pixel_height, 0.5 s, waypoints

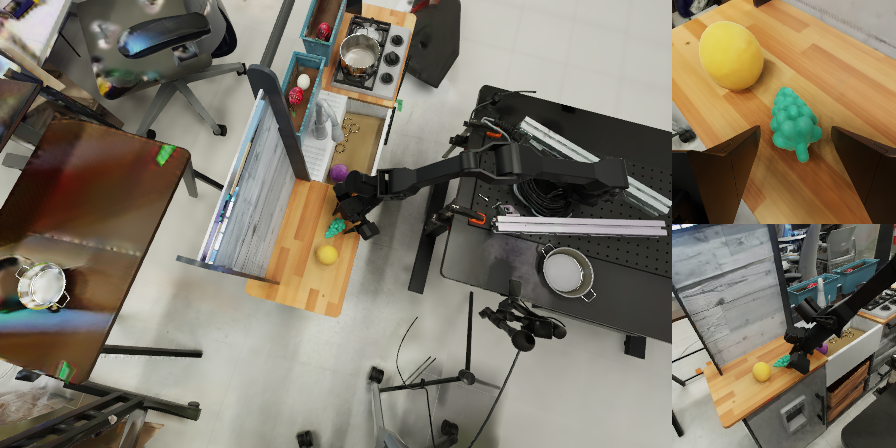R 19 963 222, -60 72 -36, -50 2 87, 63. Camera 991, 0 98 22, 100 0 0

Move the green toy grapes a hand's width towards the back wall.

R341223026500500500483
